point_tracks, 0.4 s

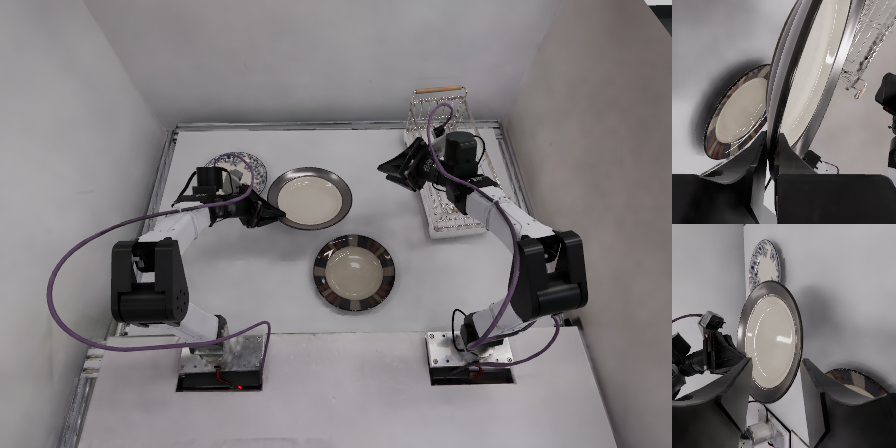R 130 -133 918, -67 -34 66, 52 40 75, 40. L -147 -27 945, 71 -7 70, 43 -75 -51, 6. Camera 976, 0 -48 -87
0: (427.9, 183.9, 0.839)
1: (382.8, 164.6, 0.895)
2: (392.8, 176.9, 0.941)
10: (237.5, 215.9, 0.861)
11: (281.0, 209.6, 0.939)
12: (277.3, 217.4, 0.952)

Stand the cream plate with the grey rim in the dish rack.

0: (428.4, 176.5, 0.830)
1: (382.6, 156.0, 0.882)
2: (391.8, 168.7, 0.928)
10: (246.1, 197.5, 0.832)
11: (288.9, 188.5, 0.910)
12: (286.3, 194.6, 0.922)
